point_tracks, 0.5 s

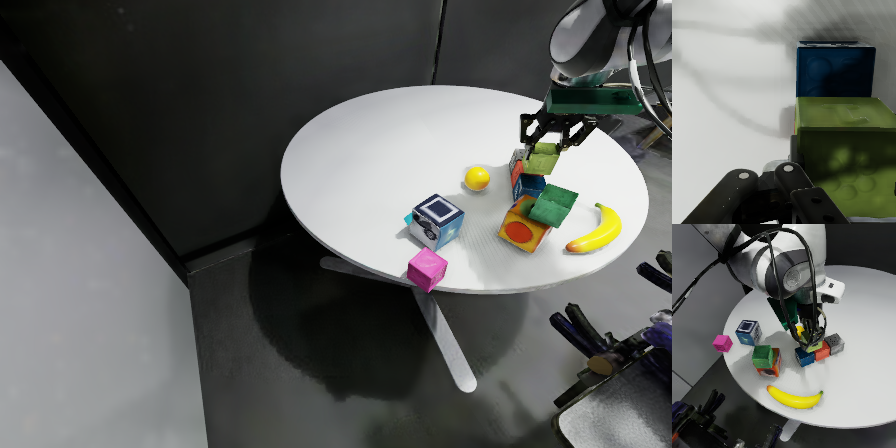R 469 -156 681, 9 70 71, -96 -14 26, 50. Camera 524, -8 -70 -71
0: (565.0, 103.9, 0.596)
1: (558.8, 156.9, 0.672)
2: (524.3, 154.5, 0.690)

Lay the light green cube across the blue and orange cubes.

0: (561.8, 110.1, 0.606)
1: (546.1, 160.9, 0.687)
2: (531.6, 159.8, 0.695)
